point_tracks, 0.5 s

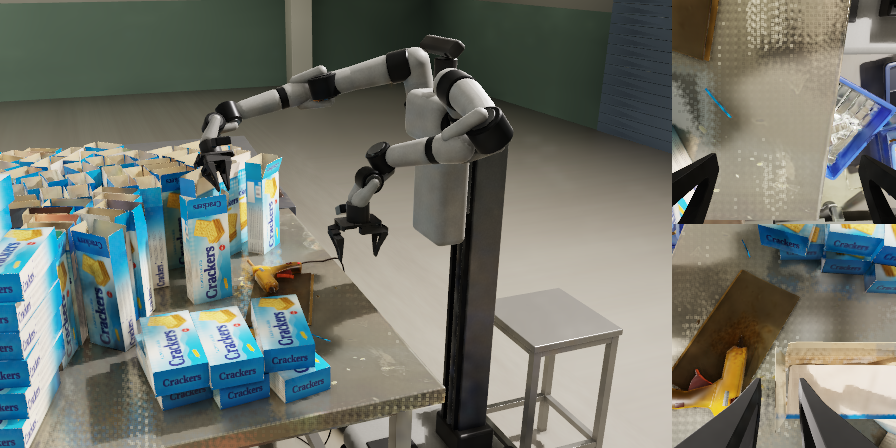R -302 -99 1910, 33 90 -29, -87 17 -46, 24. L 54 74 1769, 1 94 34, 94 -12 31, 89. Camera 871, 0 -94 -34
0: (210.4, 147.8, 1.945)
1: (230.6, 185.6, 1.920)
2: (215.1, 188.0, 1.900)
10: (357.9, 208.1, 1.728)
11: (378.3, 251.1, 1.786)
12: (337.1, 257.2, 1.752)

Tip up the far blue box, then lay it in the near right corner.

0: (227.2, 142.3, 1.976)
1: (236.3, 178.6, 1.921)
2: (219.8, 177.9, 1.910)
10: (357.9, 208.1, 1.728)
11: (378.2, 251.1, 1.786)
12: (337.1, 257.1, 1.752)
